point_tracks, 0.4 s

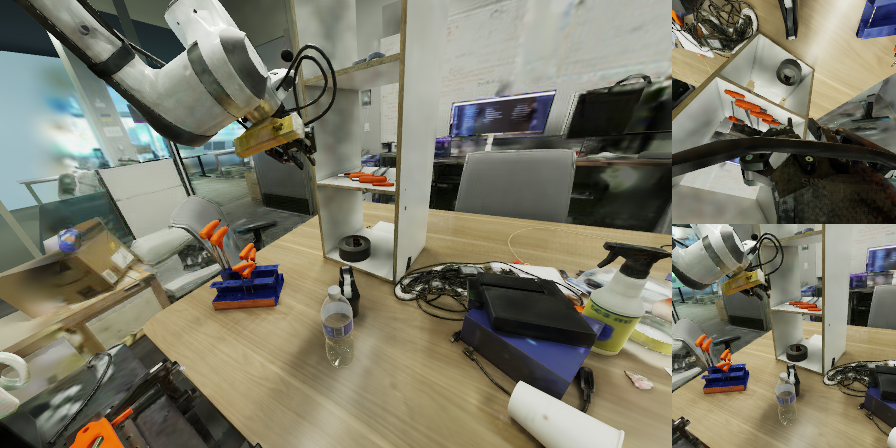R -80 -165 581, 40 43 81, -92 21 34, 30. Camera 487, -8 -91 -41
0: (279.1, 127.7, 0.484)
1: (314.5, 160.0, 0.572)
2: (298.4, 165.8, 0.589)

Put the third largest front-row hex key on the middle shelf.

0: (276.8, 119.5, 0.479)
1: (313.5, 151.8, 0.569)
2: (297.4, 158.2, 0.586)
